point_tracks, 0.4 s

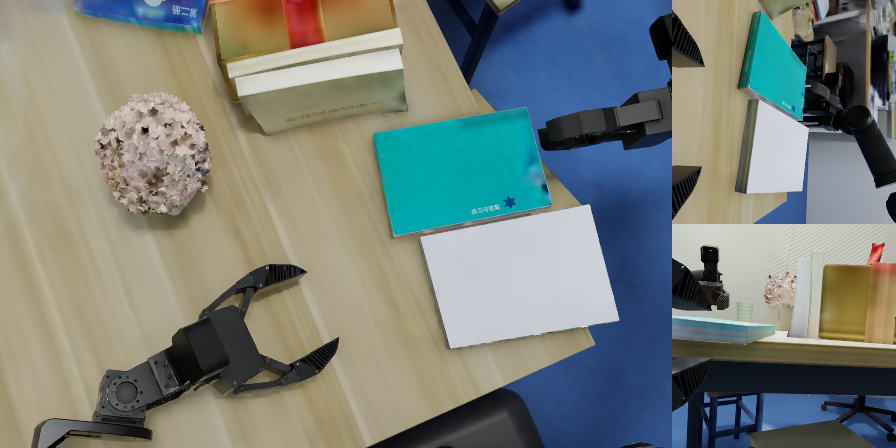R 266 -110 933, -99 16 1, 2 12 99, 39. L -16 92 848, 83 -34 44, 44 88 -16, 78. Camera 901, 0 -20 -98
0: (648.1, 119.6, 0.932)
1: (558.1, 129.1, 0.904)
2: (545.7, 140.4, 0.962)
10: (225.3, 350.2, 0.794)
11: (340.8, 346.2, 0.840)
12: (302.3, 267.1, 0.856)

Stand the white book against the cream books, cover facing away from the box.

0: (696.1, 143.4, 0.886)
1: (590.7, 160.4, 0.890)
2: (586.3, 144.1, 0.944)
10: (156.9, 351.1, 0.795)
11: (276.5, 328.2, 0.840)
12: (220.7, 252.3, 0.855)
